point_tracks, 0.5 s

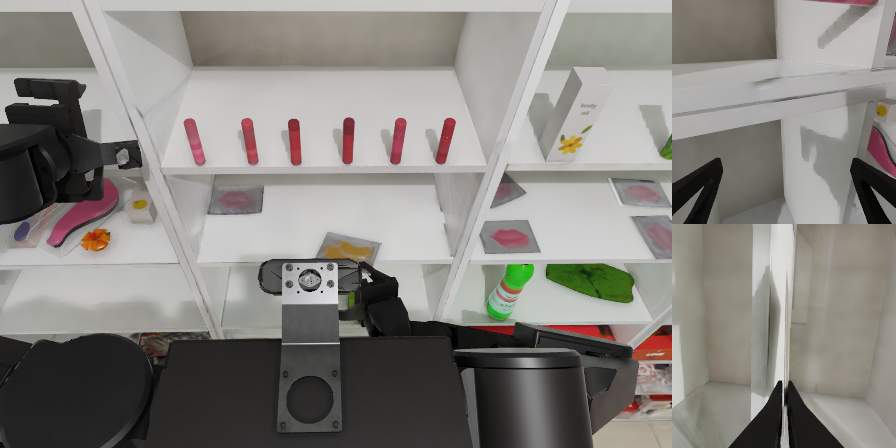R 49 81 844, -27 -64 71, -4 -73 -68, 3. L -322 -123 592, 1 -48 88, -3 88 48, 99. Camera 715, 1 -65 -76
0: (385.8, 320.1, 0.758)
1: (362.7, 272.3, 0.852)
2: (362.7, 263.8, 0.836)
10: (31.1, 162.2, 0.487)
11: (96.0, 171.4, 0.621)
12: (74.6, 80.5, 0.563)

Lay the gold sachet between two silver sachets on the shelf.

0: (386.3, 319.2, 0.754)
1: (362.9, 269.6, 0.844)
2: (363.1, 262.4, 0.830)
10: (31.1, 162.2, 0.487)
11: (95.9, 171.3, 0.621)
12: (74.6, 80.6, 0.563)
